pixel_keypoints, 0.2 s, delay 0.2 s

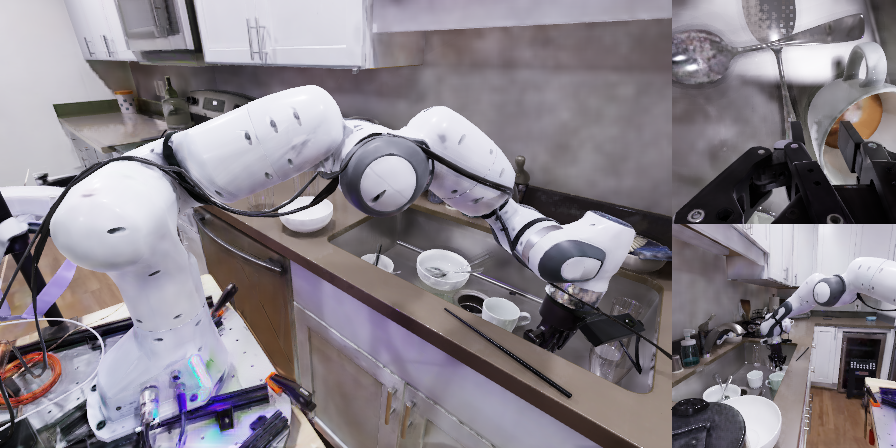R 441 300 717, -15 90 40, -92 3 -40, 32. Camera 480, -1 -88 -47

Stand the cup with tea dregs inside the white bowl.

R721638500701701491695704509
